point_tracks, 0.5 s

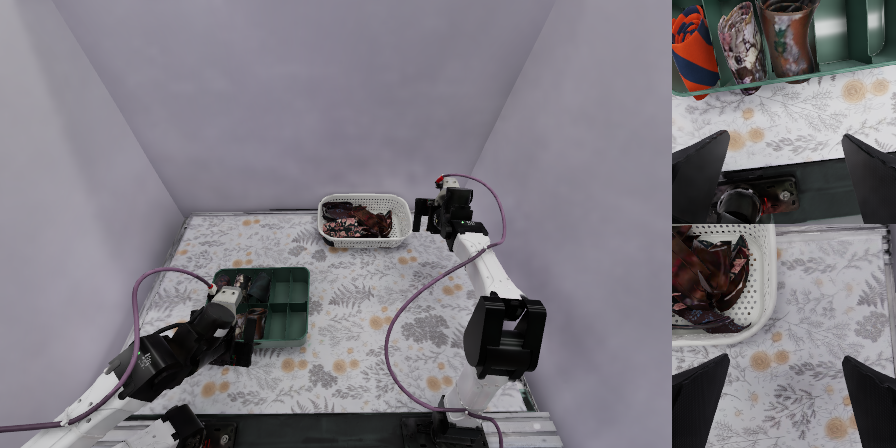R 302 -4 873, 3 -24 97, 100 4 -2, 92. L -248 288 657, 8 11 99, 99 10 -9, 91. Camera 854, 0 -67 -74
0: (444.3, 233.0, 0.757)
1: (413.2, 221.9, 0.875)
2: (448.8, 223.3, 0.872)
10: (204.3, 364.8, 0.538)
11: (254.6, 347.9, 0.652)
12: (209.9, 341.6, 0.662)

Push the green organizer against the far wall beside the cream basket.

0: (444.0, 233.0, 0.759)
1: (413.0, 222.1, 0.877)
2: (448.5, 223.6, 0.875)
10: (212.3, 365.9, 0.560)
11: (256.5, 344.7, 0.680)
12: (210.8, 345.1, 0.679)
